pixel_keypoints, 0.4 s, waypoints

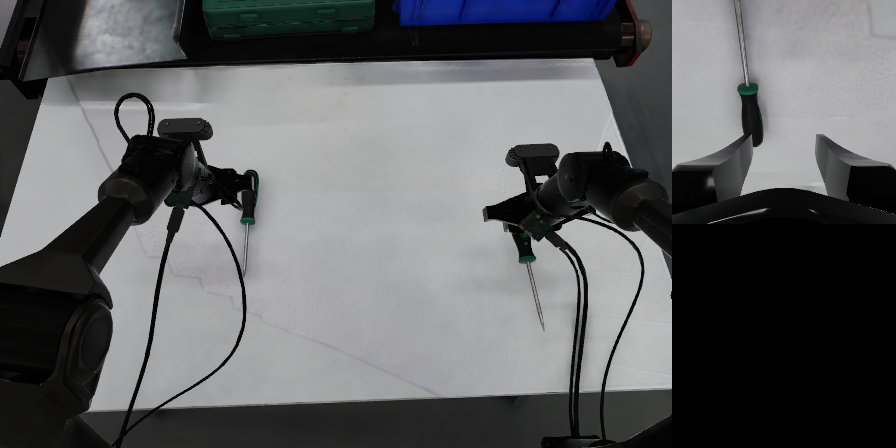R 303 0 800, -2 25 97, -100 5 -4, 30. L -205 -50 786, 0 10 99, -100 4 -1, 58. Camera 790, -1 -44 -90

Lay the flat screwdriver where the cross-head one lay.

R716469509691498507680499510 L353433500350456500400453500
